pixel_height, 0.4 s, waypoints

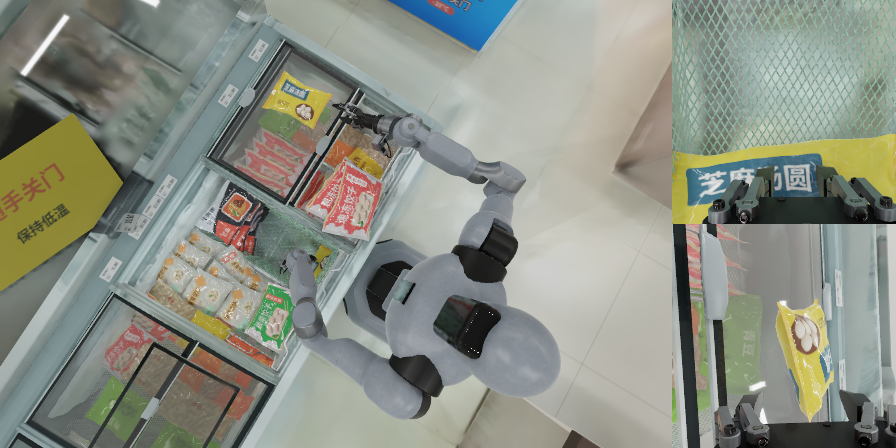R 24 1186 540, -80 40 44, -33 -91 24, 70. L -84 1628 -44, 16 98 -7, 47 -1 88, 36. Camera 1627, 2 99 10, 100 -2 0

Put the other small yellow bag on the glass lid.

R337112441500500500499 L301261144500500500464
